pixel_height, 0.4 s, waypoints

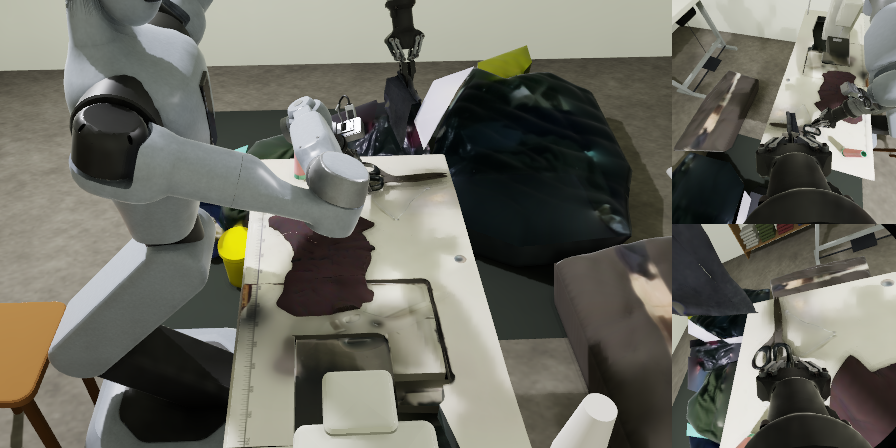R 80 877 1193, 48 83 29, 6 30 -95, 14. L 173 644 1295, 14 90 -41, -95 1 -30, 9. Camera 894, 0 64 77, 100 0 0

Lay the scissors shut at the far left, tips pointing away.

R369187017500500500515 L409083250500500500491
